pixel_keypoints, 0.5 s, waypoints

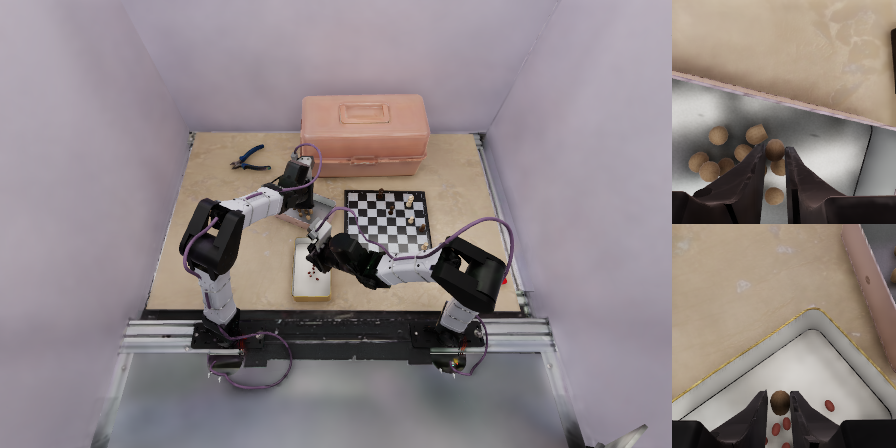R -75 91 958, -76 -20 61, 56 -68 48, 14. L -90 -75 1079, 23 -17 96, 97 7 -22, 14. Camera 962, 1 -48 -88

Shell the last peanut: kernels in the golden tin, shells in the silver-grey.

R506563500472550502477541498 L461472500480467498466466501
